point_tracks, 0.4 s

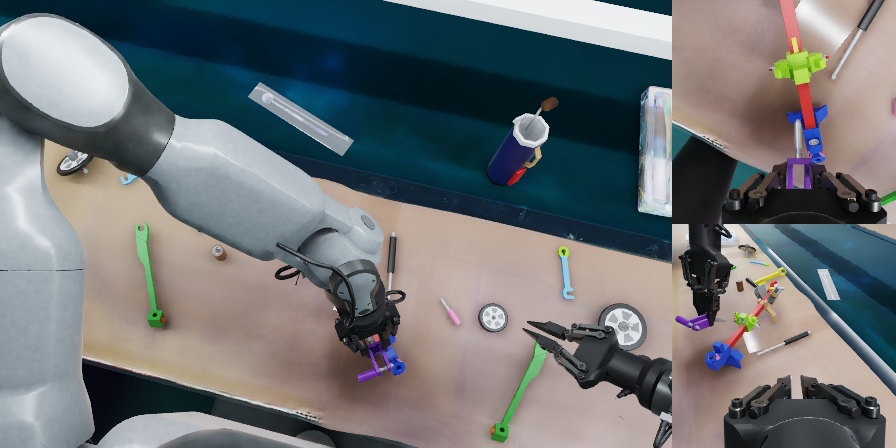R 295 158 878, -65 -26 72, 58 -78 24, 14. L 63 200 911, 17 58 79, 93 -37 7, 24. Camera 1060, 0 -29 -96
0: (608.8, 362.7, 0.792)
1: (525.4, 337.4, 0.874)
2: (536.5, 319.2, 0.882)
10: (365.8, 316.3, 0.815)
11: (388.8, 345.6, 0.912)
12: (362.8, 356.5, 0.909)

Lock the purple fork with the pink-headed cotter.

0: (608.9, 362.6, 0.792)
1: (525.6, 337.1, 0.874)
2: (536.4, 319.5, 0.882)
10: (390.5, 328.3, 0.825)
11: (423.8, 375.1, 0.891)
12: (406.1, 386.9, 0.886)
